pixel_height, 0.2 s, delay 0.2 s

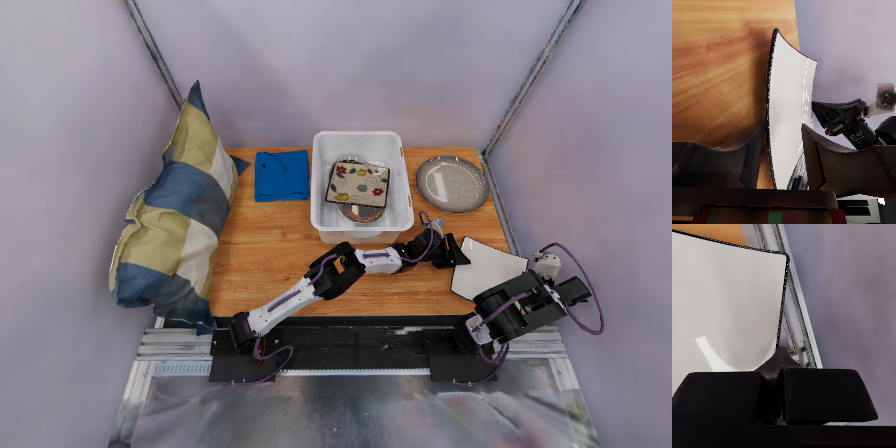R 600 938 322, 32 69 65, 95 -17 -28, 0. L 414 932 415, 92 33 21, 37 -91 -20, 43. Camera 963, 0 86 51, 100 -1 0

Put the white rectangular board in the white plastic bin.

R515286021502498508500 L459260029500499501457
